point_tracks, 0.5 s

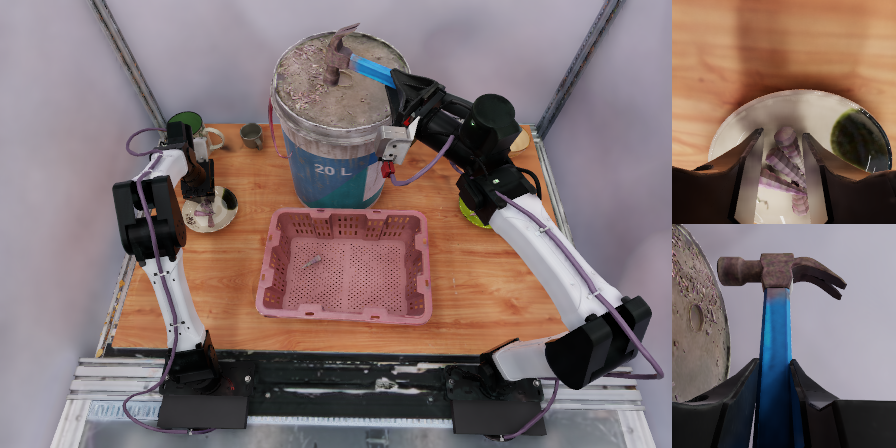R 94 -235 701, -78 -59 21, 15 -50 -85, 25. L -357 -72 1154, -2 15 99, 100 -9 4, 33. Camera 968, -2 -51 -86
0: (453.0, 121.7, 0.675)
1: (389.1, 93.2, 0.720)
2: (396.1, 72.1, 0.682)
10: (191.7, 186.9, 1.035)
11: (215.3, 196.7, 1.155)
12: (195.9, 198.4, 1.153)

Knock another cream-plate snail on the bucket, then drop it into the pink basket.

0: (453.0, 121.7, 0.675)
1: (390.8, 87.6, 0.709)
2: (394.0, 78.1, 0.692)
10: (191.8, 187.0, 1.039)
11: (209.5, 197.3, 1.158)
12: (202.1, 198.0, 1.157)
